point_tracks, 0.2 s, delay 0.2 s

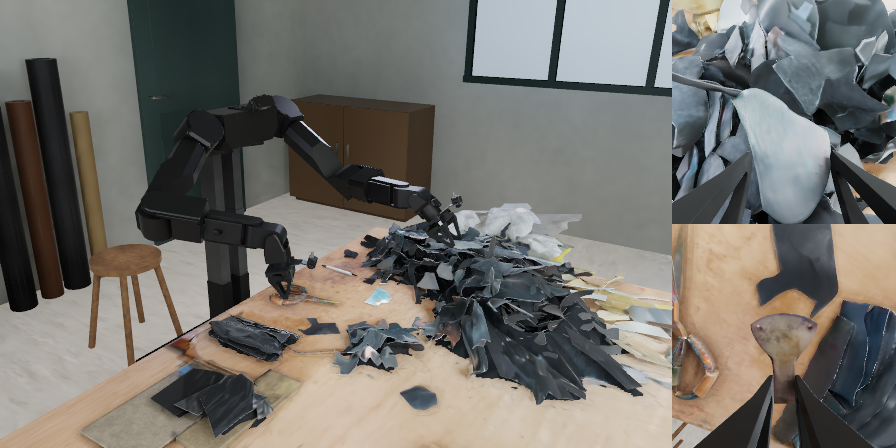R -140 194 1642, 14 93 33, -10 34 -93, 17. L 364 51 1812, 62 77 -13, -50 26 -83, 62. Camera 835, 0 -94 -34
0: (278.0, 254.2, 1.603)
1: (286.8, 290.9, 1.659)
2: (284.4, 296.8, 1.625)
10: (429.5, 210.4, 1.827)
11: (450.1, 244.4, 1.778)
12: (459.0, 236.8, 1.845)

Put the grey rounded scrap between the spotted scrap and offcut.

0: (277.9, 254.3, 1.603)
1: (286.6, 291.4, 1.656)
2: (284.5, 296.5, 1.627)
10: (425.6, 210.4, 1.823)
11: (445.9, 244.3, 1.774)
12: (455.1, 237.3, 1.837)
